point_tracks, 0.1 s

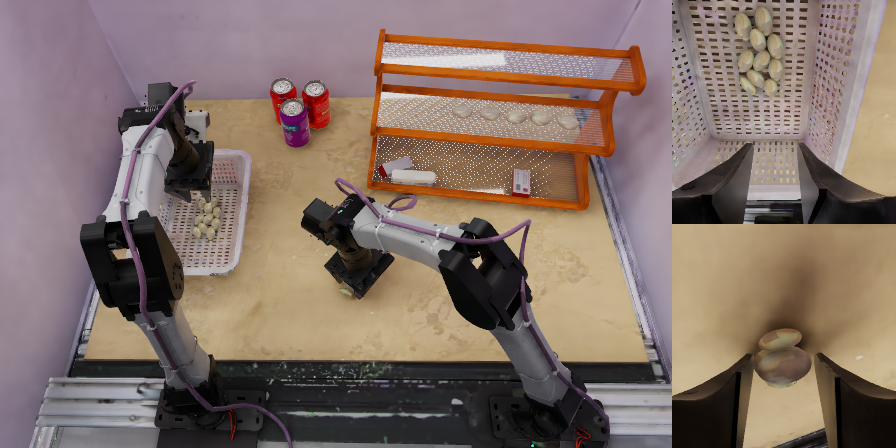R 34 126 1021, 18 40 90, 74 55 -39, 49. L -276 -59 987, 4 25 97, 100 -1 -4, 36. Camera 963, -4 -51 -86
0: (342.8, 266.1, 0.913)
1: (340.2, 274.9, 1.035)
2: (365.1, 294.6, 1.008)
10: (177.3, 173.6, 0.871)
11: (212.1, 194.1, 0.986)
12: (184.7, 194.6, 0.988)

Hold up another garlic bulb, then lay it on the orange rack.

0: (343.6, 264.8, 0.914)
1: (348.4, 280.3, 1.026)
2: (357.7, 287.6, 1.016)
10: (177.3, 173.6, 0.871)
11: (212.3, 194.2, 0.986)
12: (184.5, 194.6, 0.988)
